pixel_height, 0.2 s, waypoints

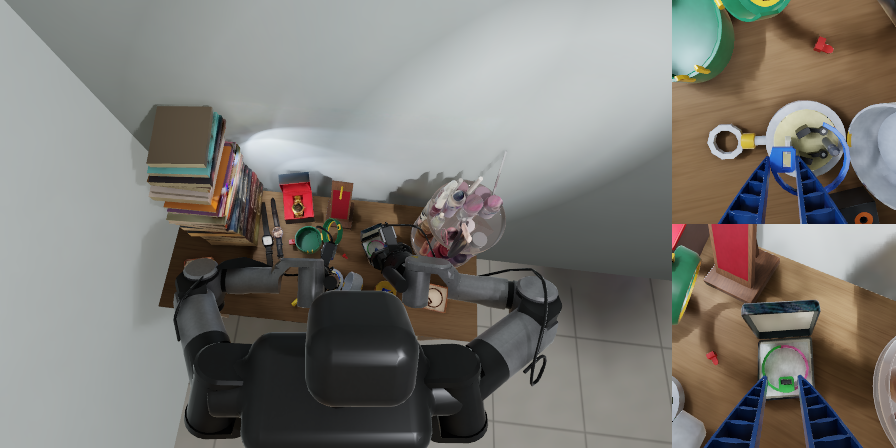R 161 1130 295, -20 83 52, 93 0 36, 26. L -30 1175 207, 8 97 23, 95 -1 -30, 20. Camera 1239, 1 95 32, 100 -1 0

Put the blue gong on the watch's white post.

R382249110500500500499 L323278064500500500488
